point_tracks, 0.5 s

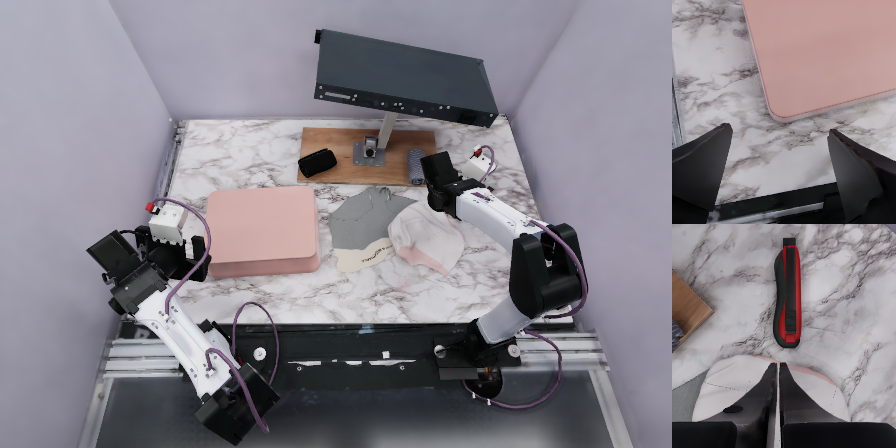R 329 -66 977, 61 -20 76, 68 63 -38, 3. L -328 64 826, 14 -43 89, 98 17 -8, 80. Camera 936, 0 -49 -87
0: (442.5, 206.4, 0.886)
1: (456.9, 196.4, 0.982)
2: (463.9, 201.5, 0.973)
10: (158.3, 283.1, 0.719)
11: (210.6, 256.3, 0.822)
12: (167.8, 248.6, 0.830)

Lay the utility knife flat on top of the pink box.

0: (444.2, 205.9, 0.885)
1: (460.3, 195.5, 0.978)
2: (466.8, 200.6, 0.970)
10: (158.3, 283.1, 0.719)
11: (210.3, 256.3, 0.822)
12: (168.0, 248.6, 0.830)
